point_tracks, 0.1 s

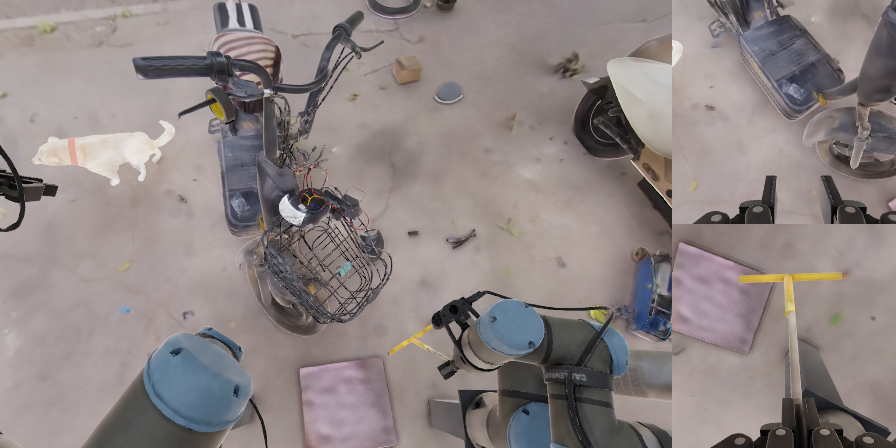R 266 304 744, 5 50 86, 88 -44 20, 8. L -533 -67 614, 18 1 98, 92 35 -17, 32. Camera 1467, 0 -43 -90
0: (473.8, 353.2, 0.640)
1: (452.1, 366.2, 0.741)
2: (462.5, 359.4, 0.747)
10: (-42.9, 177.0, 0.496)
11: (52.7, 191.6, 0.610)
12: (30.6, 182.1, 0.619)

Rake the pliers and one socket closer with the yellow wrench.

0: (448.8, 354.3, 0.655)
1: (432.9, 364.9, 0.758)
2: (440.4, 360.4, 0.762)
10: (-42.8, 177.0, 0.496)
11: (52.8, 191.6, 0.610)
12: (30.8, 182.2, 0.619)
